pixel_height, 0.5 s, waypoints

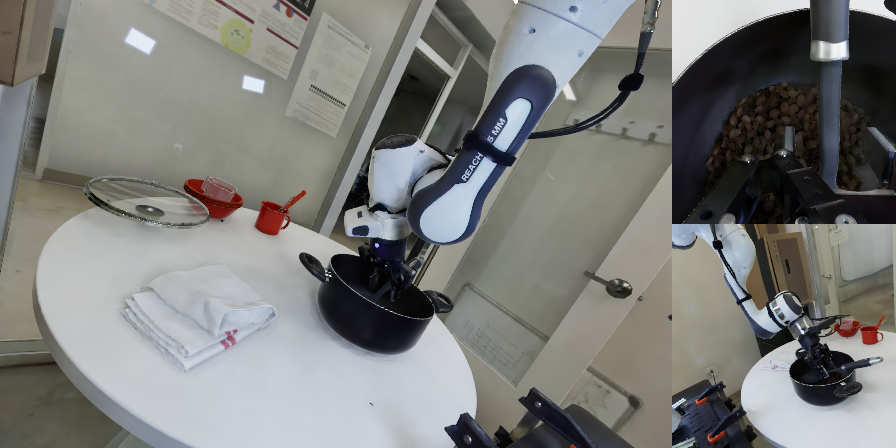R 227 253 664, 40 86 32, 74 -10 -66, 53. Camera 336, 10 23 97, 92 -40 0

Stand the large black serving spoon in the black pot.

R391266144500500500535
